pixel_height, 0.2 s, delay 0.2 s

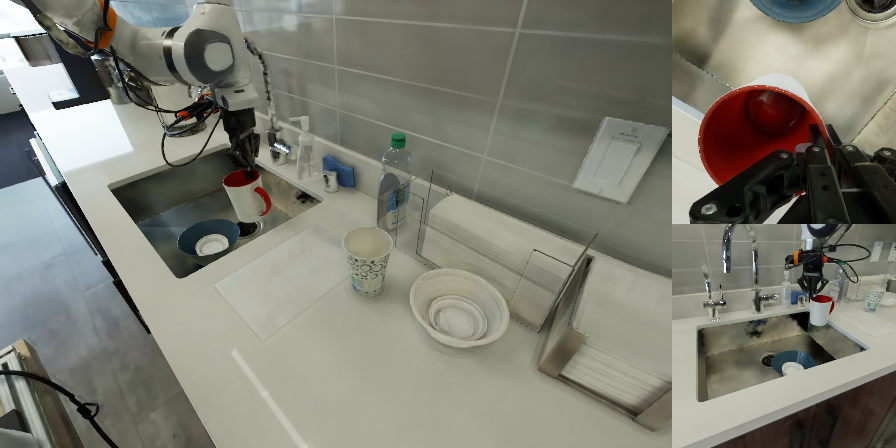R -228 391 711, 1 100 -8, 24 8 97, 6. Camera 497, -3 62 79, 100 4 0

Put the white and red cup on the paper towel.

R257185140502513503494
